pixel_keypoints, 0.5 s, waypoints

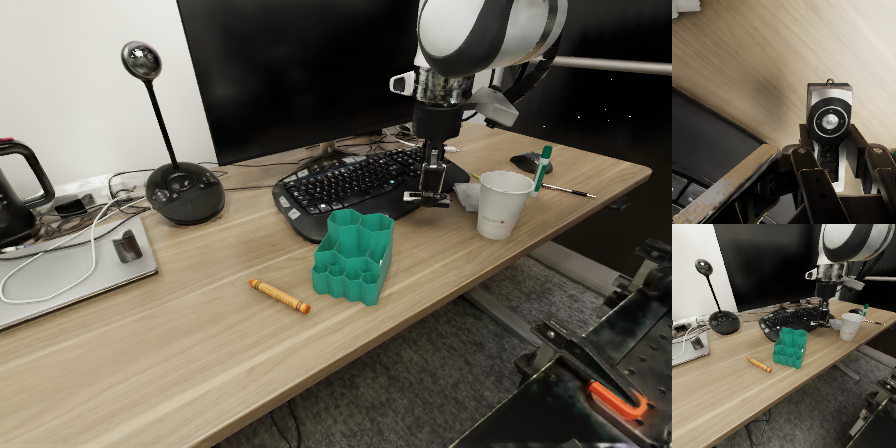R 165 -49 591, 4 84 54, -23 53 -82, 28. Camera 367, -4 -84 -54

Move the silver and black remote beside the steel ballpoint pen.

R611301444601408432601415469
